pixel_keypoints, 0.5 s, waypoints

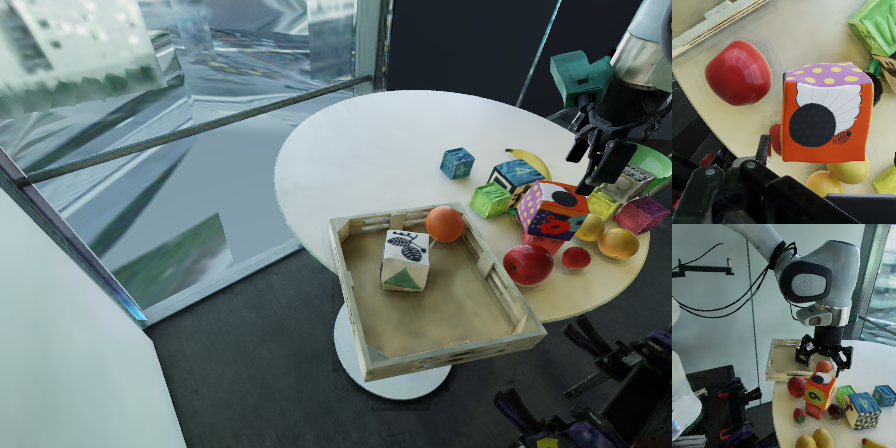R 405 -80 549, 0 69 73, 30 -69 66, 87. Camera 518, 0 -69 -72

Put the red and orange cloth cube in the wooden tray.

R756390605721503593717446585
